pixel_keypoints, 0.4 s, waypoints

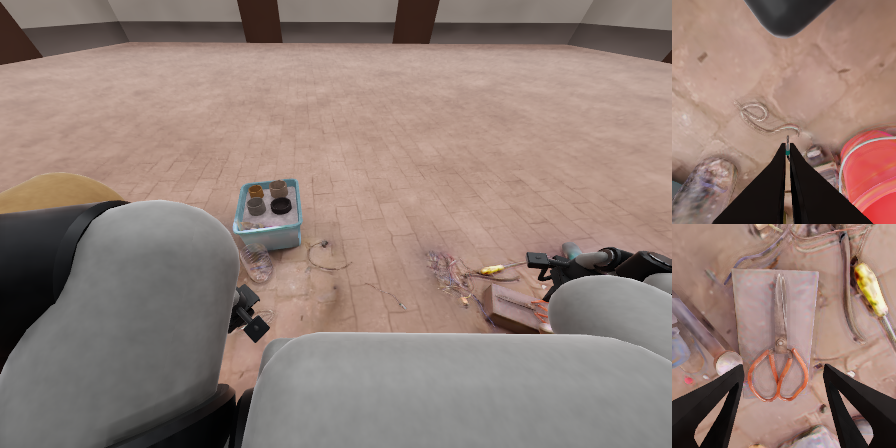R 616 190 633, -9 66 74, 40 -66 64, 69. L -246 262 586, 0 71 70, -62 55 -56, 3. Base. Camera 751, 0 -70 -71

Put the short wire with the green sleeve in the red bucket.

R746565500711618495705576504 L325619431350653446355646440 B500500500
